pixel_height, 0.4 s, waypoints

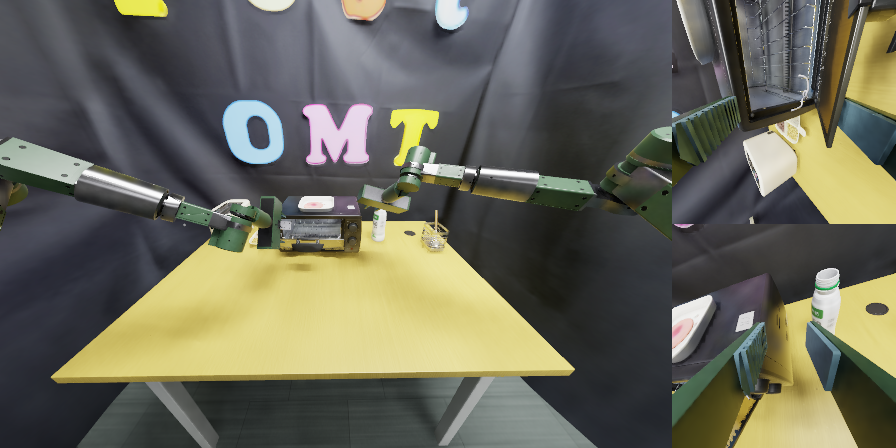R 137 262 682, -13 52 84, 96 27 -2, 36. L -201 322 610, 1 59 81, -1 81 -59, 86. Base. Camera 491, 0 44 90, 100 0 0

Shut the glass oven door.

R397209212504504488510 L284213206502499499499 B500500500
